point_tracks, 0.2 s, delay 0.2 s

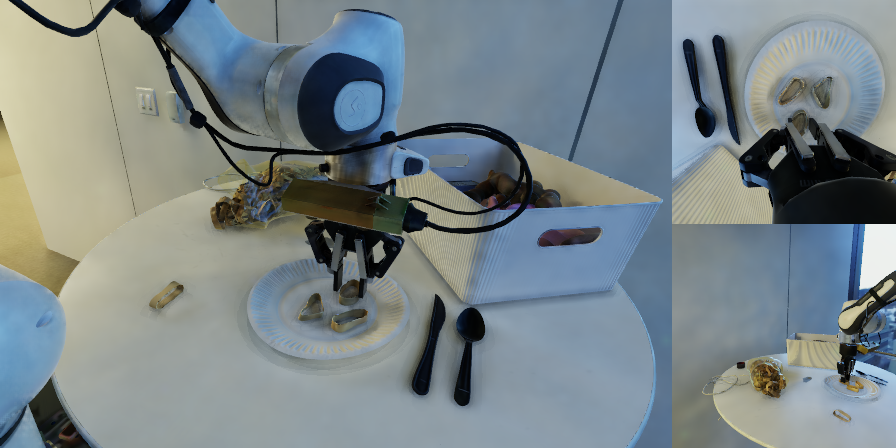R 21 89 553, -3 90 44, -94 -18 30, 34. Camera 346, 4 -90 -44
0: (355.1, 210.2, 0.500)
1: (368.4, 289.2, 0.545)
2: (333.3, 280.6, 0.562)

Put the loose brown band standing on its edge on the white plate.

0: (344.7, 178.1, 0.481)
1: (361.2, 263.6, 0.524)
2: (321.3, 254.7, 0.542)
